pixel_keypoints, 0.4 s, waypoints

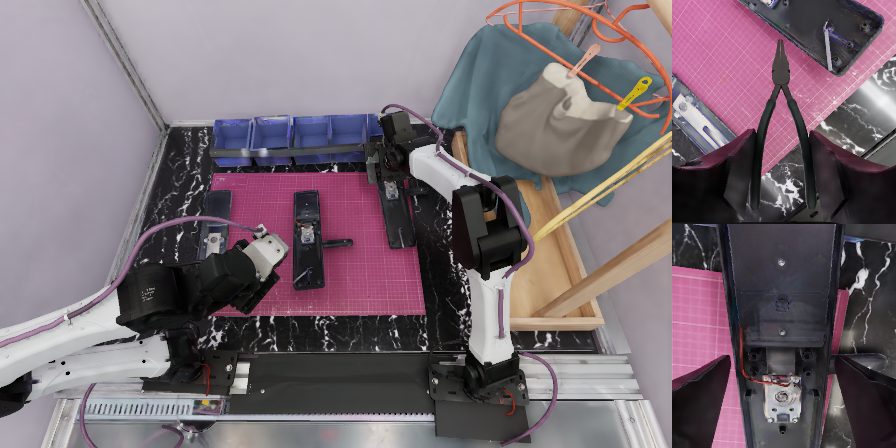R 143 -130 989, -5 -11 99, 99 -14 4, 86. L -160 108 730, 38 -17 91, 70 70 -16, 47. Camera 857, -1 -51 -86

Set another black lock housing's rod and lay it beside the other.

R562431521532437519572429519 L379614501423587505417576496
